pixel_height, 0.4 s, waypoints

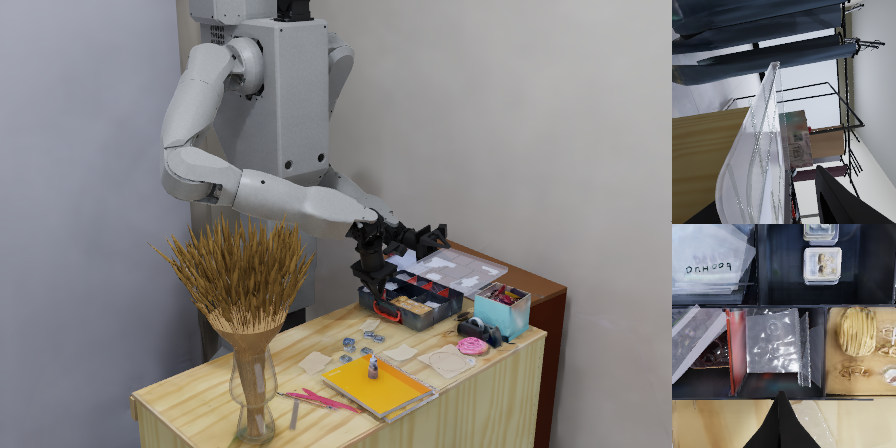R 109 821 1726, 18 97 19, 69 1 -73, 0. L 317 816 1994, 69 2 -72, -11 -98 -13, 39. Base. Camera 884, 0 34 94, 100 0 0

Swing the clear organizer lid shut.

R379296060498500501500 L445241105527501481498 B500500501
